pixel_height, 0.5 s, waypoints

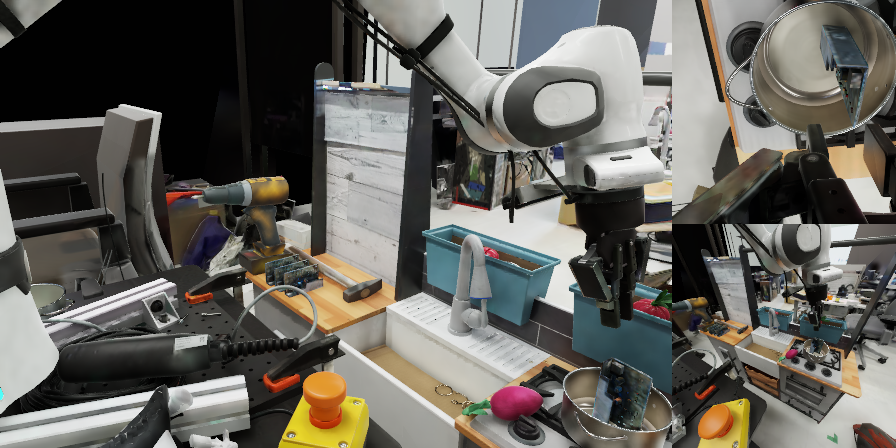R 356 300 544, 16 97 -16, 84 -5 54, 28. Camera 512, 0 31 95, 100 0 0

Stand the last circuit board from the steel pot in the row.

R634323198500504499500
